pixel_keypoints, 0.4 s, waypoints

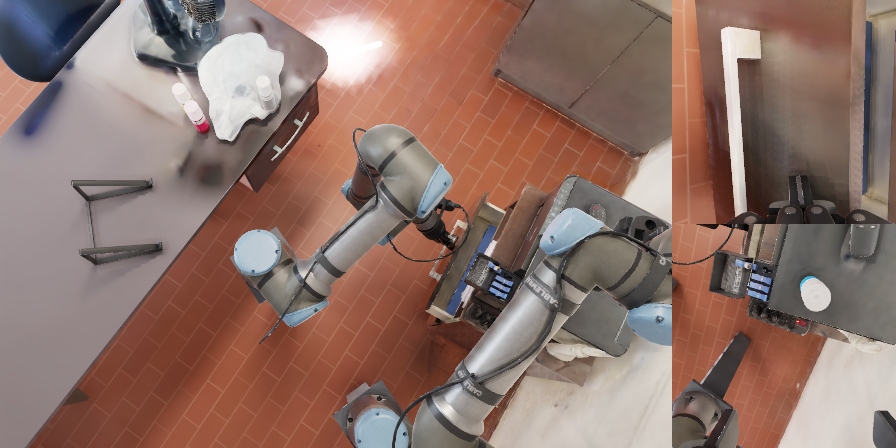R 498 137 988, -4 38 92, 97 22 -5, 87. L 381 74 1719, 58 49 65, 65 21 -73, 0. Camera 2105, 0 -23 -97

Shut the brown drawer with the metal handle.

R795580500 L605515499624541497618538501
